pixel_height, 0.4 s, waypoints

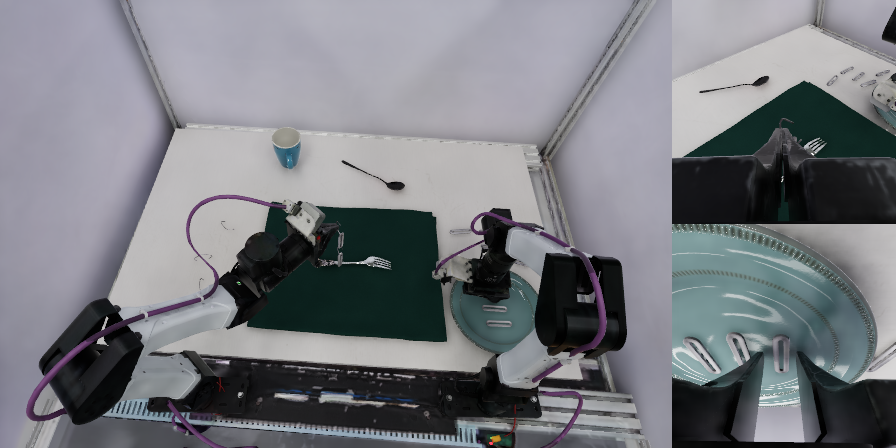R 387 908 397, 0 100 -3, 11 3 99, 31. L 2 711 455, 69 2 72, 72 0 -69, 1. Camera 930, 1 84 55, 100 -1 0

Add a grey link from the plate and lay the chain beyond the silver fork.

R491293019501500500481 L333228219500500500499
